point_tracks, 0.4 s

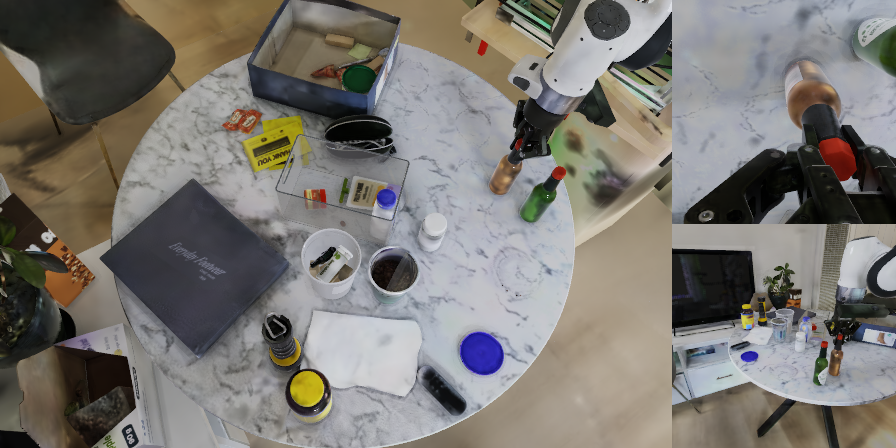R 379 -153 1076, -7 45 89, 11 89 -44, 24. Camera 1049, 0 -45 -89
0: (543.2, 113.5, 0.969)
1: (515.5, 141.9, 1.086)
2: (521.2, 159.3, 1.066)

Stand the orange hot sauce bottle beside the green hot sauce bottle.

0: (543.9, 111.5, 0.969)
1: (513.9, 134.5, 1.092)
2: (524.1, 164.3, 1.058)
